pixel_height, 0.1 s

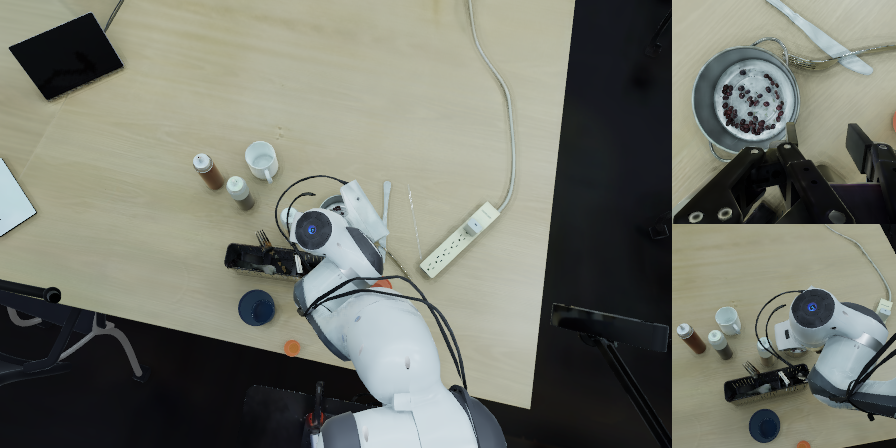R 29 1154 270, 20 96 19, 51 6 -86, 43. Camera 1284, 0 97 26, 100 0 0

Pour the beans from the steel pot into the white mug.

R346234131500495495501
